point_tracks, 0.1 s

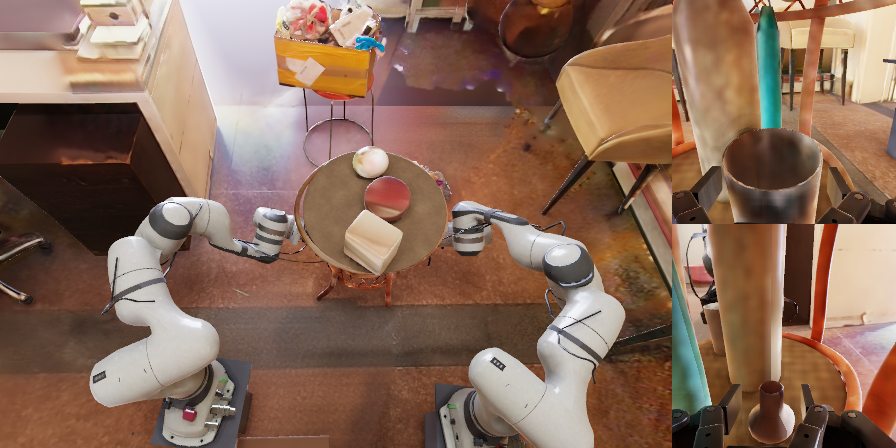R 206 44 1452, -96 1 28, 14 -85 50, 54. L 43 82 1412, 95 32 5, -25 83 -50, 88. Camera 1568, 2 -50 -86
0: (423.0, 235.6, 1.418)
1: (389.8, 244.2, 1.434)
2: (391.2, 227.3, 1.471)
10: (316.8, 235.9, 1.406)
11: (344.2, 259.1, 1.385)
12: (351.2, 233.8, 1.439)

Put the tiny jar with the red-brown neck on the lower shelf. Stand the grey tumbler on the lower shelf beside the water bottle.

0: (428.0, 236.3, 1.418)
1: (394.7, 244.9, 1.433)
2: (396.0, 227.9, 1.470)
10: (311.8, 234.6, 1.407)
11: (339.1, 257.9, 1.386)
12: (346.3, 232.6, 1.440)
